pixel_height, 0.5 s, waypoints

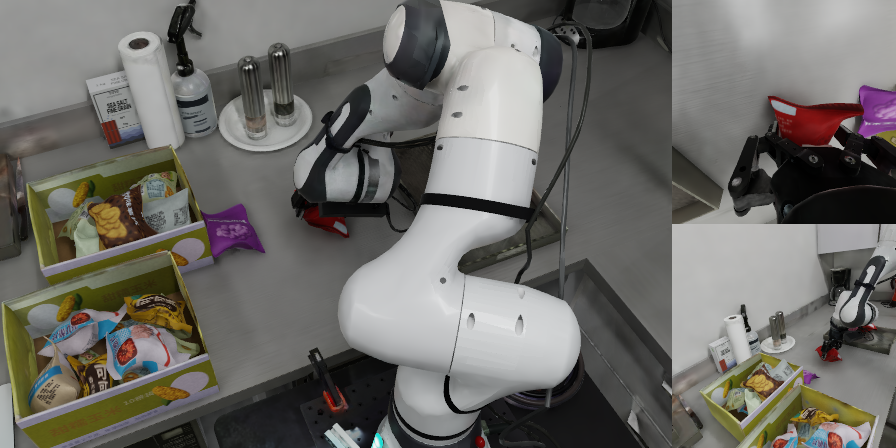R -45 1076 929, -30 95 9, -94 -27 -20, 88. Camera 1103, -1 76 65, 100 1 0

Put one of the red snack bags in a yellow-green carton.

R319217026500500500500
